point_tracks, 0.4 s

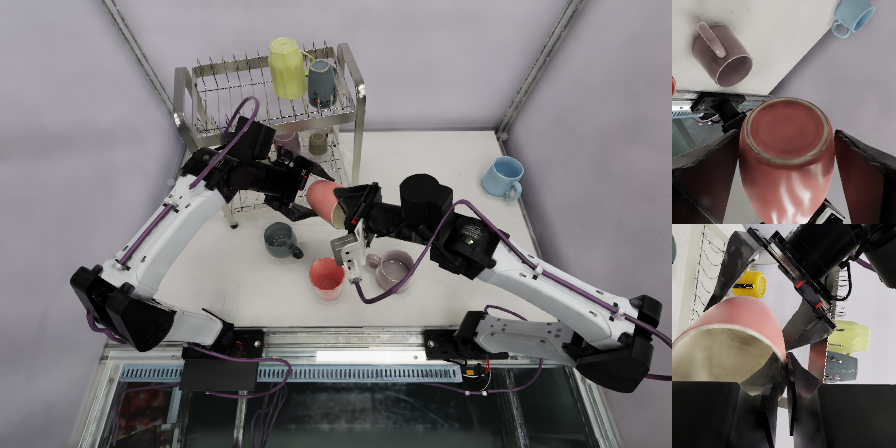R 4 -54 604, -89 -20 42, -18 -68 -71, 6. L -34 -62 680, 64 9 76, 38 -90 -22, 75. Camera 848, -2 -50 -87
0: (398.1, 207.1, 0.554)
1: (339.4, 201.2, 0.614)
2: (337.0, 191.2, 0.595)
10: (277.6, 185.4, 0.588)
11: (328.8, 175.0, 0.669)
12: (312.7, 215.2, 0.690)

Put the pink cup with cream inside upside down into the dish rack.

0: (398.1, 206.6, 0.553)
1: (338.6, 199.4, 0.609)
2: (336.8, 191.8, 0.594)
10: (277.5, 185.5, 0.588)
11: (324.8, 183.2, 0.675)
12: (315.8, 206.0, 0.687)
